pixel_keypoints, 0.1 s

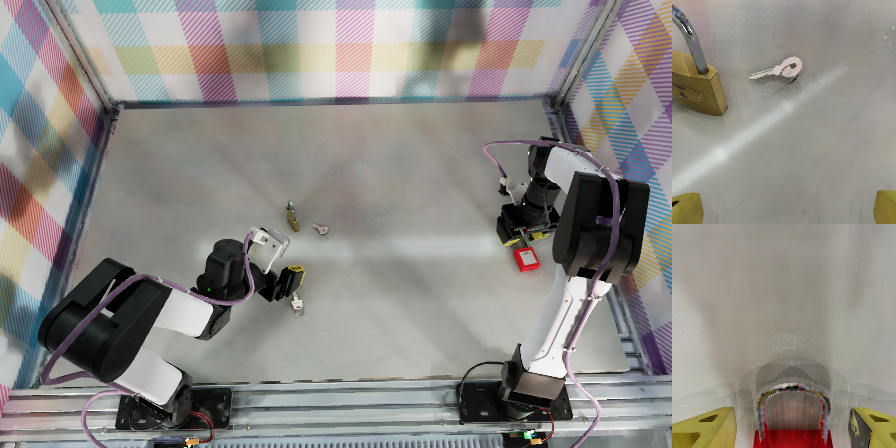R 395 31 1061, 1 60 80, 98 -16 11, 46. L -105 71 1006, 56 -31 77, 77 52 -36, 69. Camera 948, 0 -51 -86

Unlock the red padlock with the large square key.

R700469500667526499698518500 L417605474467566490424545480
